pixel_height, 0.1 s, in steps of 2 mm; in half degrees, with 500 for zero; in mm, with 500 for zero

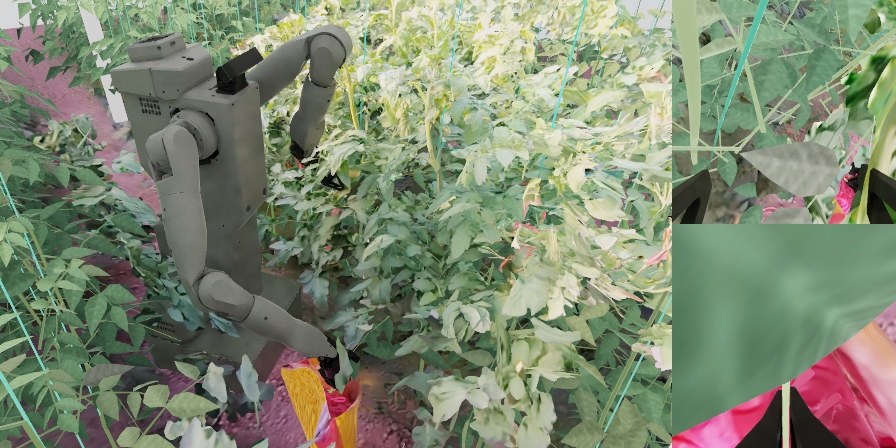R 13 1456 1113, 21 98 5, 63 -9 -77, 5. L 23 934 1605, 73 62 -30, -6 -38 -92, 89. Camera 1715, 0 56 83, 100 0 0

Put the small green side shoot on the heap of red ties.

R339391120500512502498
